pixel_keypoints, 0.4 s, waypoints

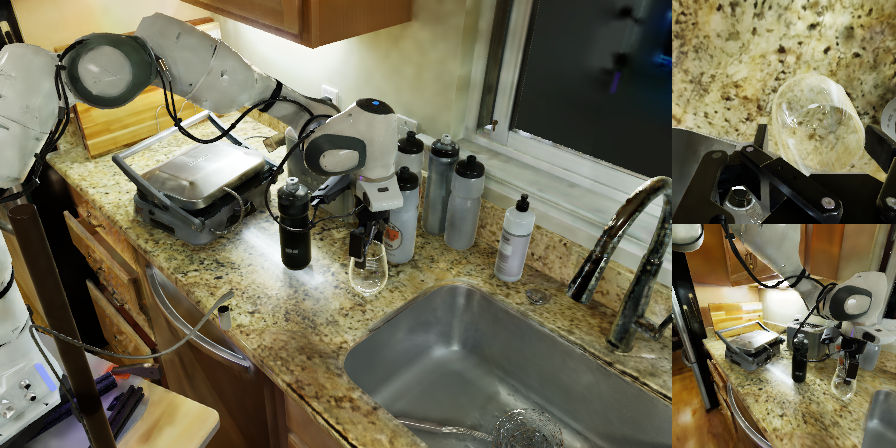R 71 69 1199, 0 82 57, 46 -51 73, 82. Camera 830, 0 -82 -57

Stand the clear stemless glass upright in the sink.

R535478500524566504542529499
